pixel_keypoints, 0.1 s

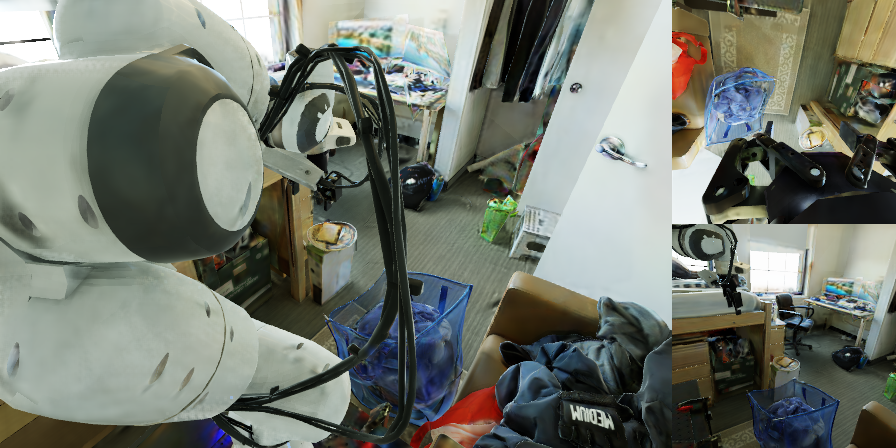R -59 -56 818, -6 66 75, -84 -44 32, 89. Camera 1526, 0 -81 -59

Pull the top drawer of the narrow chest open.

R449432551464501550431468544
